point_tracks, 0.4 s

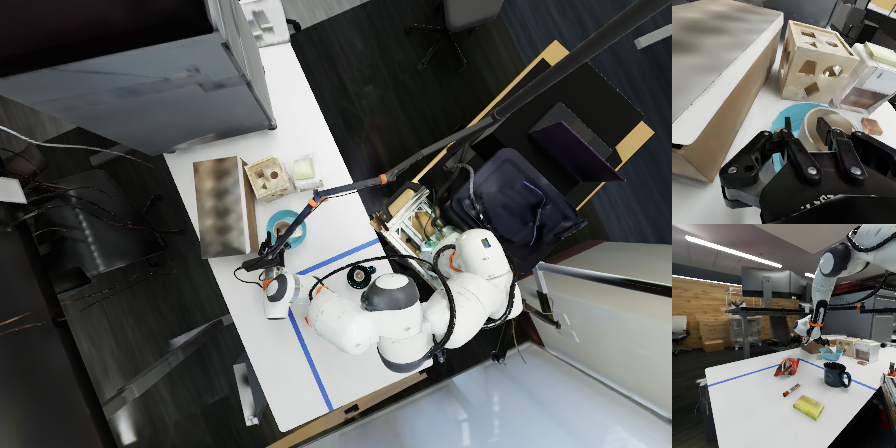R -260 37 976, -18 -83 54, 93 -32 -18, 41. Camera 1081, 0 -4 -100
0: (274.9, 258.7, 0.911)
1: (267.5, 235.0, 0.981)
2: (280.3, 230.5, 0.970)

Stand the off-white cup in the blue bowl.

0: (274.3, 268.3, 0.880)
1: (266.7, 243.1, 0.949)
2: (280.0, 238.5, 0.938)
